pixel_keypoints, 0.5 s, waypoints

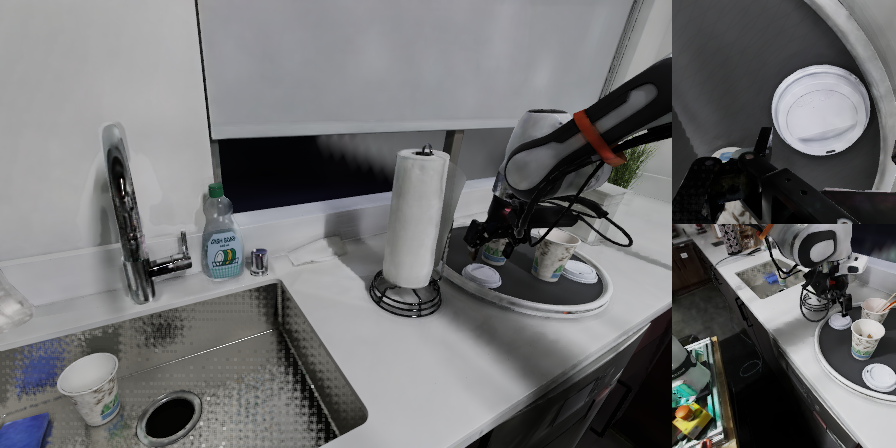R 365 82 780, -7 85 52, -98 4 -20, 88. Camera 461, 5 -91 -42

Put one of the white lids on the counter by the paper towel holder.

R661513537664571535625575535
